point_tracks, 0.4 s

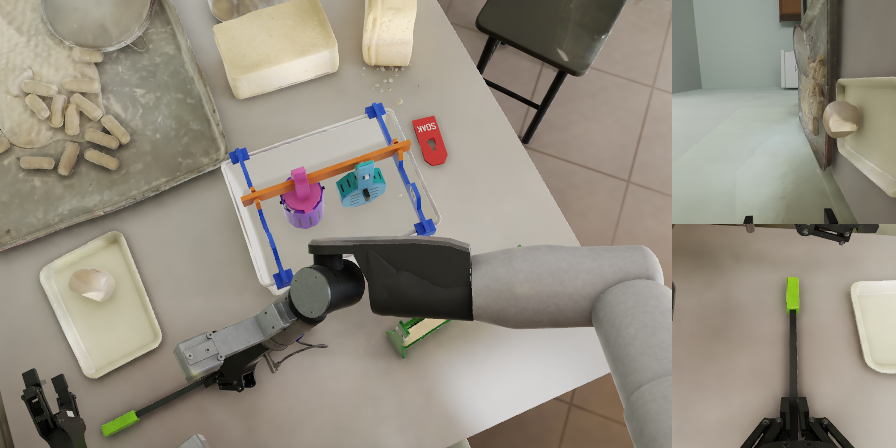R -176 214 934, -64 54 55, -46 -84 29, 7. L -360 199 832, -44 -85 29, 1 32 95, 68. Camera 968, 0 -33 -94
0: (259.4, 338.7, 0.868)
1: (214.2, 385.6, 0.930)
2: (206.3, 367.9, 0.938)
10: (79.6, 475.7, 0.798)
11: (61.6, 386.6, 0.874)
12: (31.7, 380.2, 0.790)

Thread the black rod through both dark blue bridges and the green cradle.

0: (258.7, 316.9, 0.804)
1: (212.6, 362.9, 0.874)
2: (206.7, 349.1, 0.880)
10: (79.5, 475.6, 0.797)
11: (61.6, 386.5, 0.874)
12: (31.6, 380.1, 0.790)
